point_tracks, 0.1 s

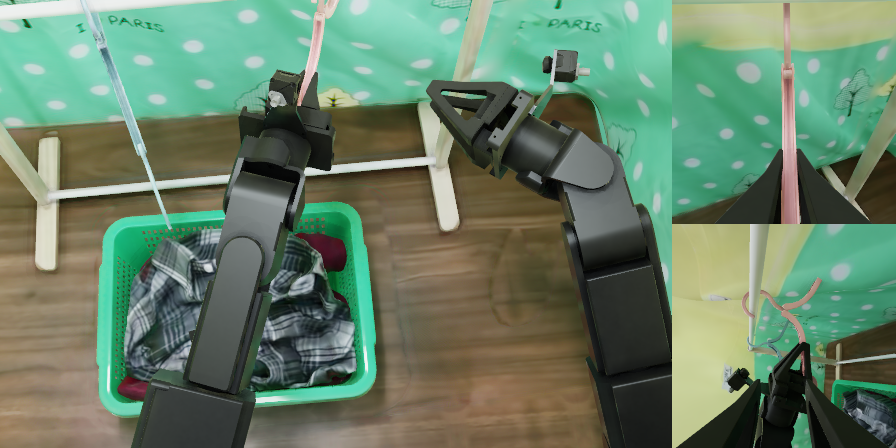R 108 -130 861, -80 -51 31, 21 24 95, 35. L -31 -159 938, 25 -82 51, 97 23 -10, 10. Camera 1156, 0 -39 -92
0: (543.2, 154.6, 0.825)
1: (438.3, 87.6, 0.835)
2: (443.2, 107.9, 0.887)
10: (277.3, 166.5, 0.876)
11: (320.9, 85.2, 0.936)
12: (295.4, 79.4, 0.939)

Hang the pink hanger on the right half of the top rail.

0: (543.0, 154.6, 0.824)
1: (438.0, 87.4, 0.835)
2: (443.1, 108.0, 0.888)
10: (277.0, 169.6, 0.878)
11: (316.6, 87.1, 0.938)
12: (299.4, 83.2, 0.940)
